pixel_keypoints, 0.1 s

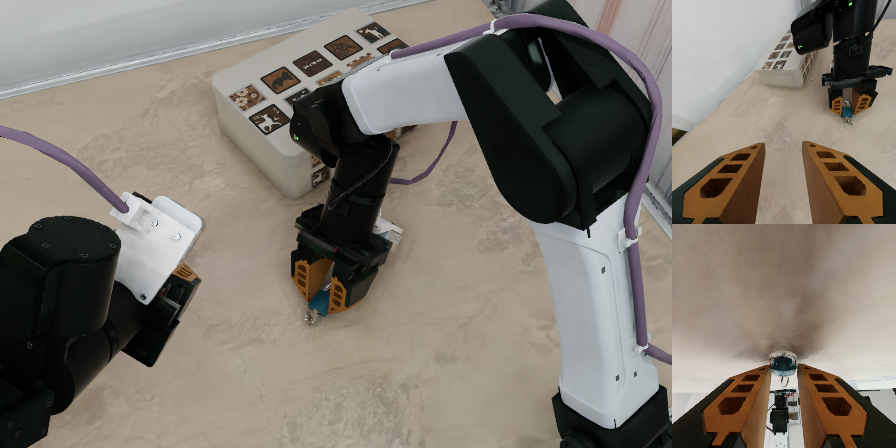R -14 83 792, -26 86 43, 82 44 -38, 22. L -159 36 643, 20 -35 92, 85 52 1, 34. Camera 697, -1 -60 -80

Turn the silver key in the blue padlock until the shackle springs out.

R516469498476600495498621500 L257654501353586501298536501
